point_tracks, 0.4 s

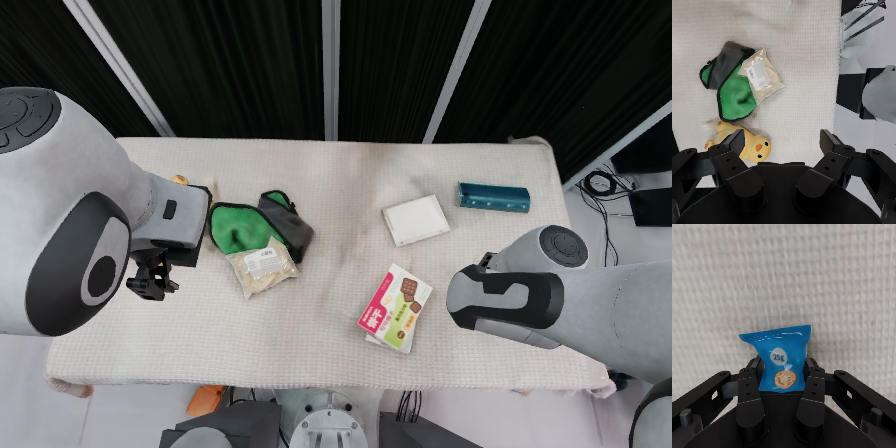R 322 153 837, -1 37 93, -12 92 -37, 43. L -235 48 557, -3 37 93, -9 92 -37, 85. Camera 851, 1 -37 -93
0: (501.9, 279.2, 0.726)
1: (478.9, 278.0, 0.849)
2: (479.5, 305.8, 0.825)
10: (142.8, 227.3, 0.445)
11: (169.9, 290.9, 0.537)
12: (187.3, 223.7, 0.576)

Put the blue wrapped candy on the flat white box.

0: (508.7, 262.6, 0.689)
1: (484.5, 272.8, 0.805)
2: (483.3, 283.1, 0.797)
